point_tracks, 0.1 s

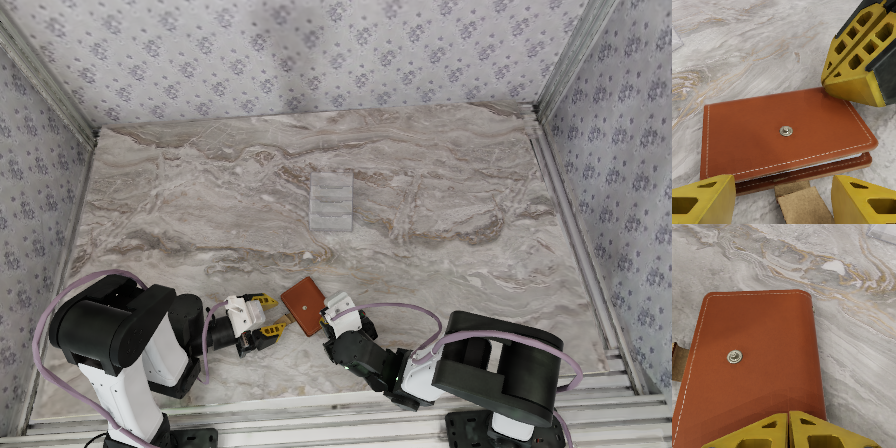R -13 183 904, -50 -39 77, 82 -50 28, 0. L -117 180 897, 88 -21 43, 39 82 -41, 40. Camera 913, -2 -47 -88
0: (362.6, 352.8, 0.811)
1: (325.5, 319.0, 0.901)
2: (333.7, 313.4, 0.907)
10: (216.2, 334.4, 0.846)
11: (281.9, 329.7, 0.885)
12: (271.5, 301.9, 0.910)

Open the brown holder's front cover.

0: (367.3, 353.8, 0.798)
1: (330.7, 319.1, 0.890)
2: (339.2, 313.5, 0.895)
10: (216.8, 334.7, 0.845)
11: (282.7, 330.1, 0.884)
12: (271.8, 301.7, 0.910)
